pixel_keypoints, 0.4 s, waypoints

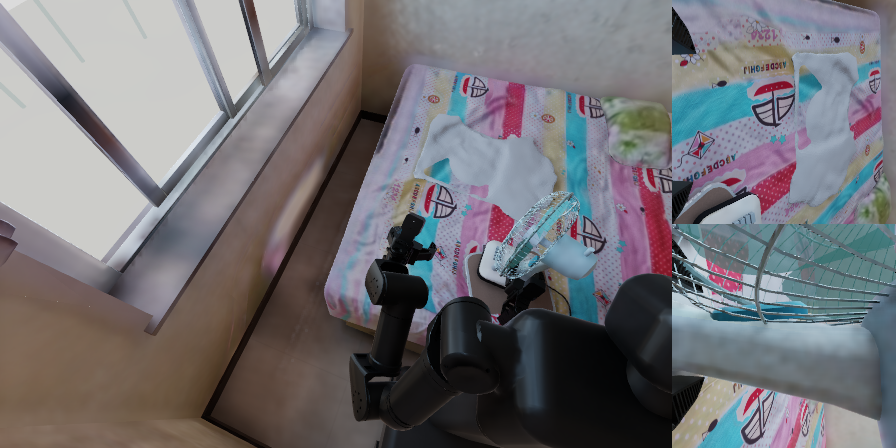R 694 154 1137, 55 -61 57, 83 48 -28, 66. L 258 39 995, 50 -27 82, 82 45 -35, 94. Camera 1164, -4 -51 -86

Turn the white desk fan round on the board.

R683600500684557496697569505
